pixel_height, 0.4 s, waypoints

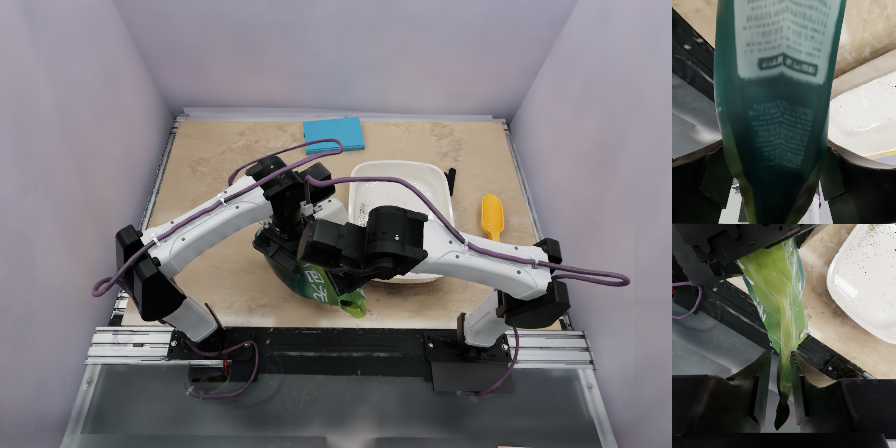R 14 657 253, -27 89 37, 84 3 55, 22. L -60 730 328, -1 100 0, 56 0 83, 74. Camera 929, 0 87 49, 100 0 0

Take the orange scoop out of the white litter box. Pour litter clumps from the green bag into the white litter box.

R342277272503500502478 L306257199500500500459
